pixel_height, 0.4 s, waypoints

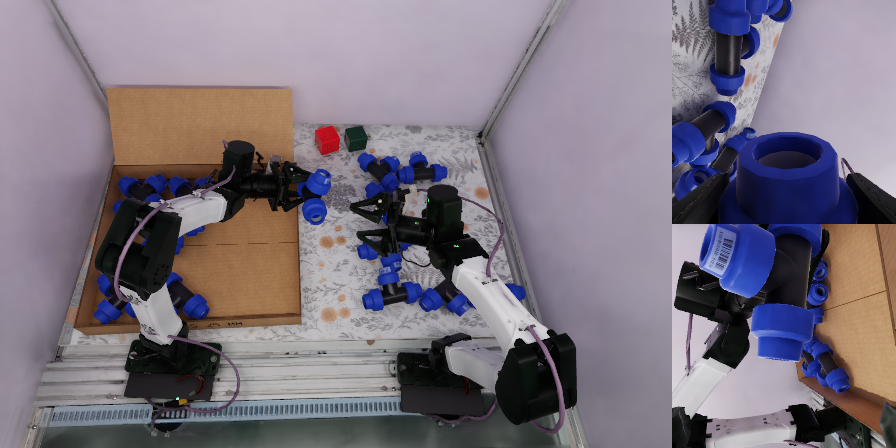R 105 747 434, -90 31 31, 27 95 -15, 92. L -9 806 562, 93 28 24, 19 -92 36, 56. Camera 989, 6 87 50, 100 -7 0

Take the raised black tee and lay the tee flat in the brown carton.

R356239202526483463501 L310194183515507525484
